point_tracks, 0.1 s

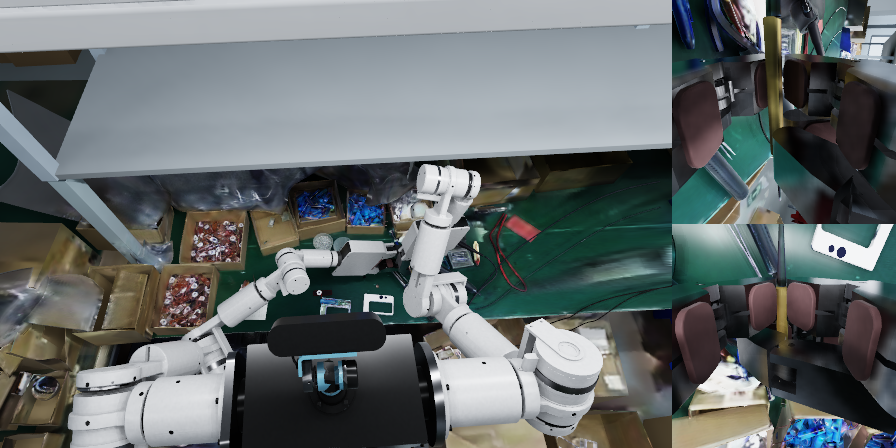R 239 150 1280, -16 54 83, -97 6 -23, 15. L 263 117 1316, 90 5 43, 39 -52 -76, 16. Camera 1277, -2 -52 -86
0: (422.8, 252.6, 1.181)
1: (415.1, 269.9, 1.284)
2: (405.0, 270.8, 1.276)
10: (384.4, 258.8, 1.264)
11: (418.0, 256.6, 1.302)
12: (412.1, 261.5, 1.330)

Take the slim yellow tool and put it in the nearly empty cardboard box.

0: (422.8, 252.7, 1.180)
1: (415.0, 270.1, 1.283)
2: (405.1, 270.9, 1.276)
10: (383.7, 259.1, 1.261)
11: (417.3, 257.0, 1.300)
12: (411.4, 262.0, 1.327)
